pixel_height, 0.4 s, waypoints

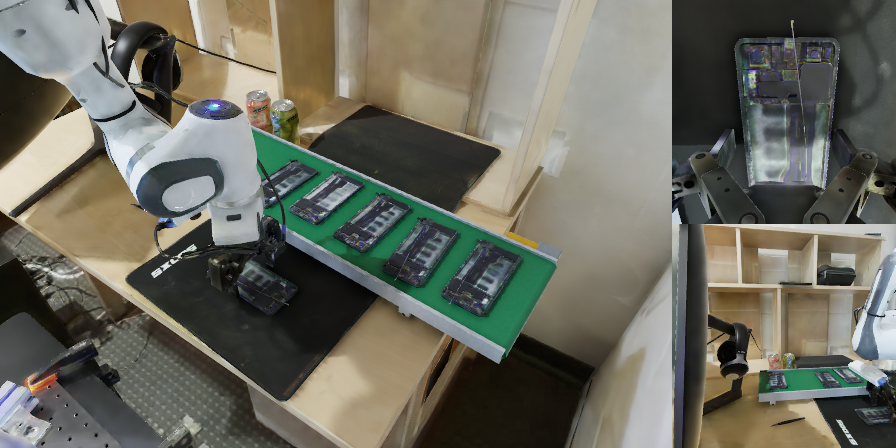R -158 637 558, 1 100 0, -60 1 -80, 88. Camera 646, -1 67 74, 100 1 0

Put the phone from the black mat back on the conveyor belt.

R252281009500500501499
